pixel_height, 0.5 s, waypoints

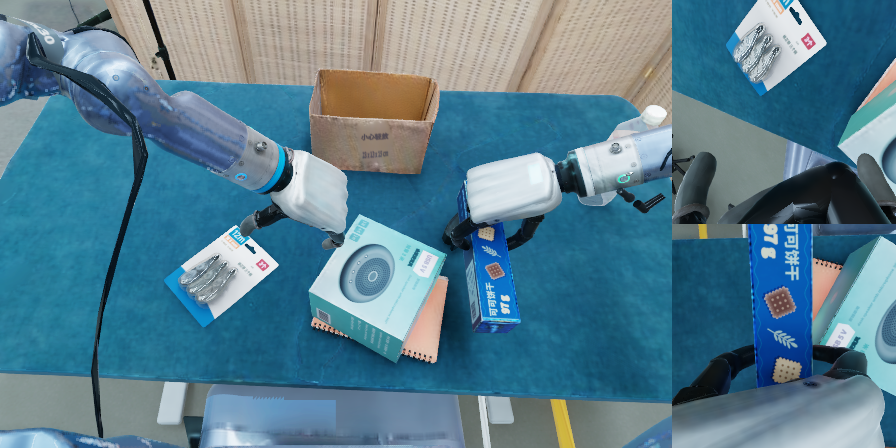R 211 520 317, 2 99 -16, -100 3 6, 40, tips 11 94 115, 2 127 141, -8 83 87, -26 81 81, -40 82 67. L -60 502 320, -44 88 -20, 88 46 8, 99, tips 20 73 130, 31 162 133, 33 87 88, 41 86 64, 54 83 51. Camera 697, 1 83 56, 100 -1 0

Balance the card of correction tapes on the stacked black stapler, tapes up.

R409248165498465502460t500500500i500499500 L245237163509469484503t500501500i500500500m500500500
